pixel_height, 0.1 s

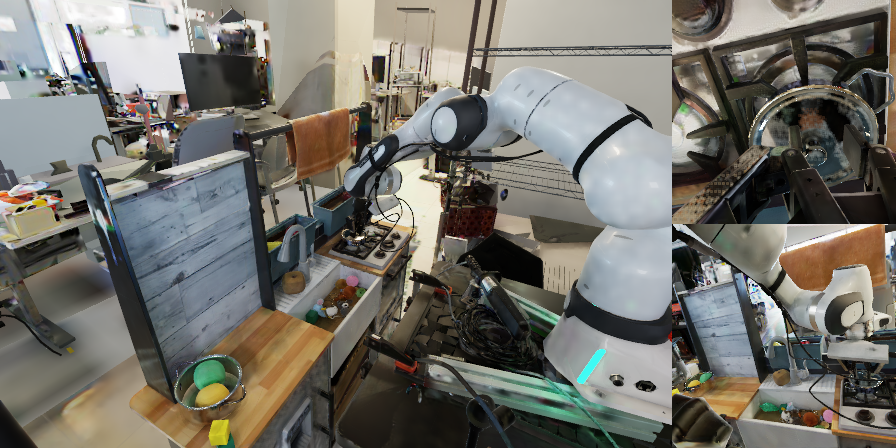R 77 592 1123, -15 98 13, -66 0 -75, 33. Camera 669, 0 44 90, 100 0 0

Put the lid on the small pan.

R357231082501501501512
